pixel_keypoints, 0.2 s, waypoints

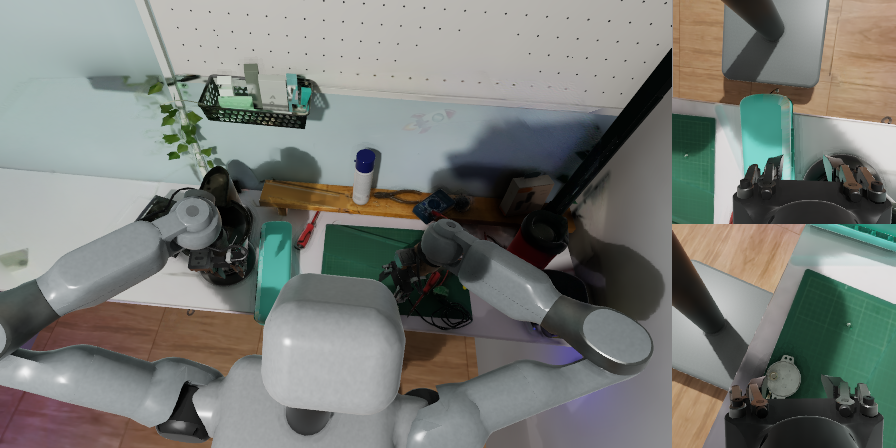R 136 191 1132, -34 51 79, -31 -85 42, 64. L -254 128 990, 4 49 87, -100 4 2, 47. Camera 1119, 2 -56 -83

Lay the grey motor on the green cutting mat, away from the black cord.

R570574500556624496545579503 L384547500386578500409576500
